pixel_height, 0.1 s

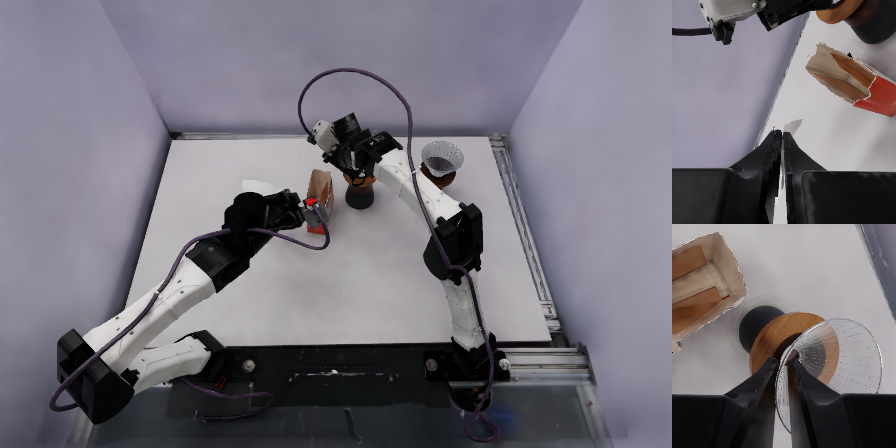R 37 769 639, -25 76 60, 56 -39 73, 7. L -104 672 479, 48 28 83, 38 78 -49, 1. Camera 953, 0 86 51, 100 0 0

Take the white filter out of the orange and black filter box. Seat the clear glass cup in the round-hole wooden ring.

R348166187504499504493 L288194281500500500499
